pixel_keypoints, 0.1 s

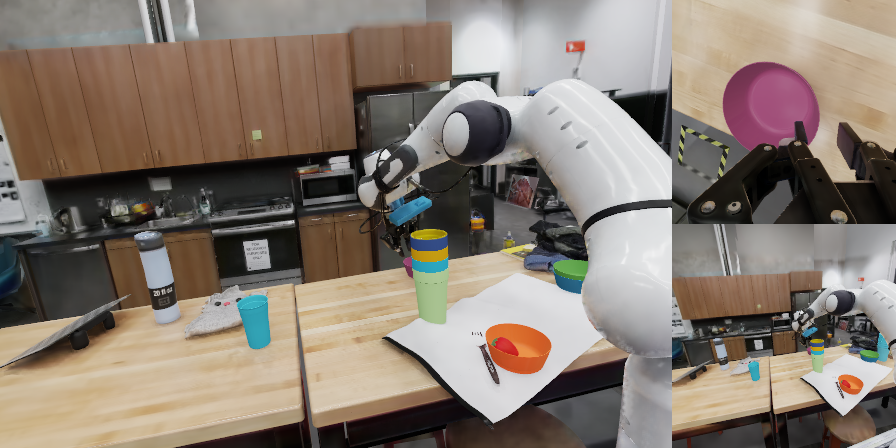R 229 88 1122, 35 87 35, -83 46 -32, 33. Camera 479, -10 -97 -24

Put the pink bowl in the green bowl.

R560492504576533505562547501
